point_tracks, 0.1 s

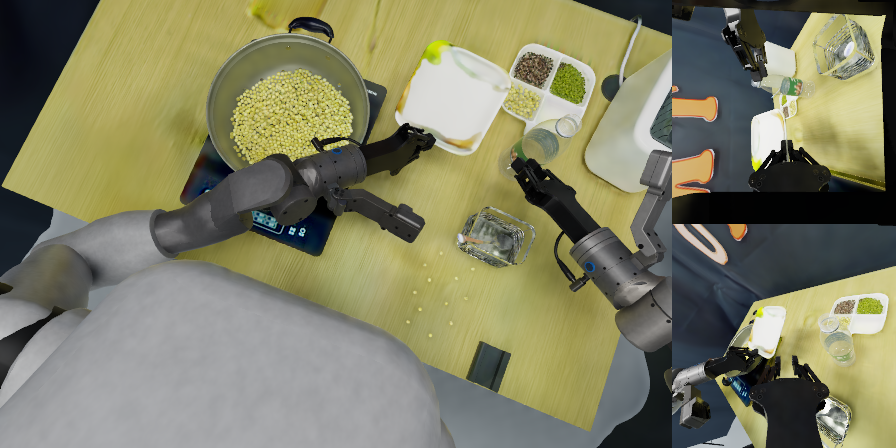R 276 -84 678, -39 -75 53, 82 -2 57, 21. L 144 -127 720, 83 -31 46, -24 54 81, 3. Camera 887, 0 -15 -99
0: (581.4, 228.2, 0.614)
1: (517.4, 165.3, 0.667)
2: (534.1, 166.7, 0.690)
10: (366.6, 161.1, 0.666)
11: (426.0, 146.7, 0.730)
12: (432.0, 136.4, 0.711)

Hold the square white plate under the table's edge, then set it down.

0: (562.5, 220.7, 0.614)
1: (506.7, 153.5, 0.665)
2: (521.6, 159.0, 0.691)
10: (366.5, 160.9, 0.666)
11: (426.3, 145.8, 0.729)
12: (431.5, 137.0, 0.712)
